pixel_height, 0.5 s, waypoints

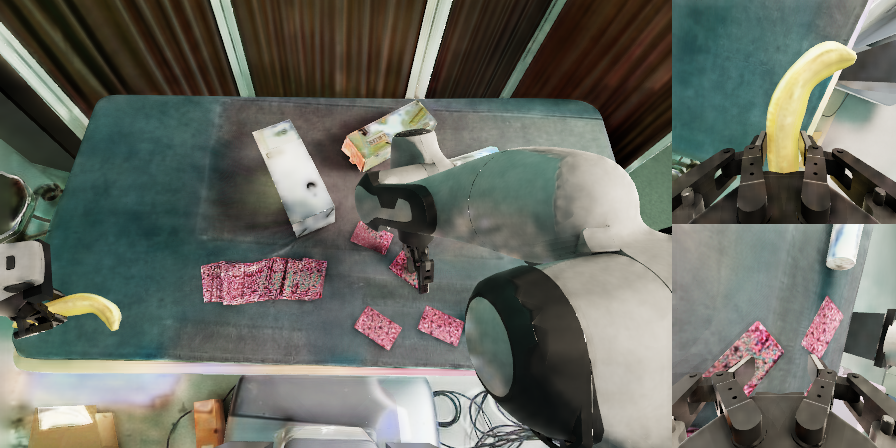R 176 827 245, 13 81 -57, 15 -59 -80, 60. L -507 695 152, 0 100 -1, 34 -1 -94, 35. Camera 856, 0 91 41, 100 0 0

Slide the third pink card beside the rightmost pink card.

R425281043502498502501 L055307163501501499499
